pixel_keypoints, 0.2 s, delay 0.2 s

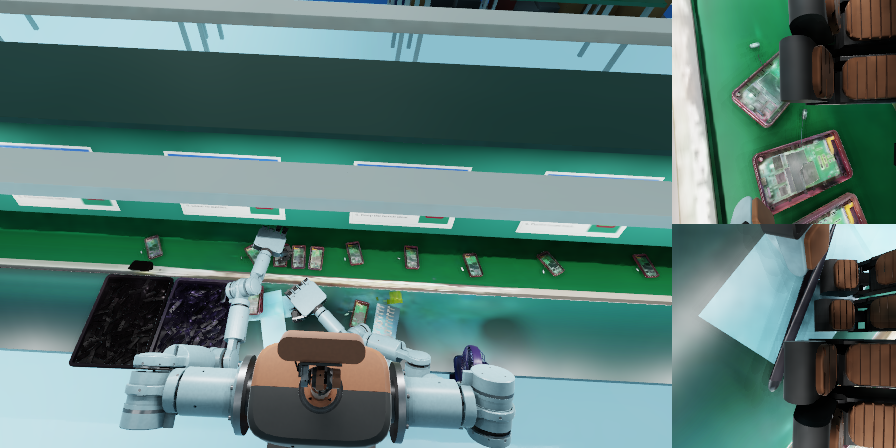R -150 310 1396, -4 54 84, 30 81 -51, 7, tips -71 -82 98, -69 -99 103, -45 -104 99, -14 -82 62, 6 -92 53. L -239 107 1472, -24 63 74, -20 -78 60, 117, tips -78 57 118, -105 186 106, -81 200 101, -12 82 61, 8 92 53. Camera 1338, 3 -57 -82

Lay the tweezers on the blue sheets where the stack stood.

R460603501460617499462623503t500500500i500500500m500500500r500500499l500500500 L445512500440517502443562497t501500500i500499500m500499500r500500500l500500500
